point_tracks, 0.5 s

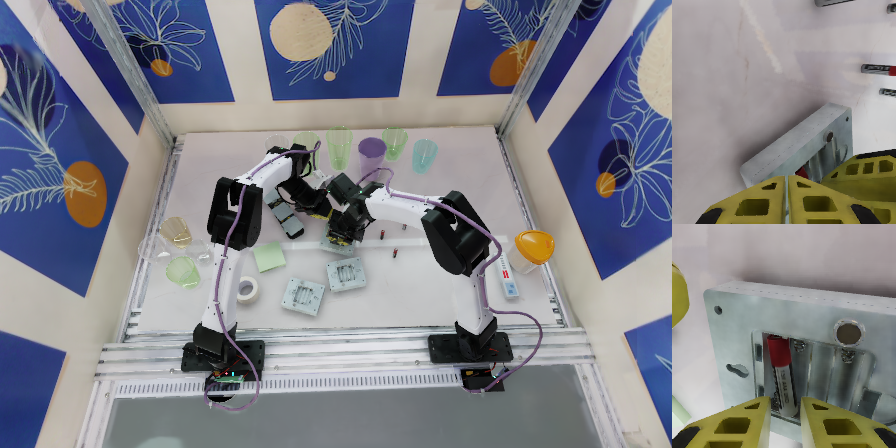R 0 42 1063, -34 44 83, 91 38 18, 14. L -23 -21 1087, 63 59 51, 64 -2 -77, 0. Camera 971, -1 -52 -86
0: (352.1, 220.1, 0.964)
1: (330.8, 236.5, 1.060)
2: (341.5, 240.9, 1.066)
10: (300.2, 190.9, 1.026)
11: (330.1, 216.6, 1.079)
12: (325.9, 216.8, 1.095)

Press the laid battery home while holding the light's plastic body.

0: (353.0, 220.2, 0.959)
1: (331.2, 236.1, 1.056)
2: (341.7, 240.5, 1.062)
10: (300.3, 190.8, 1.026)
11: (330.1, 216.6, 1.079)
12: (325.9, 216.8, 1.095)
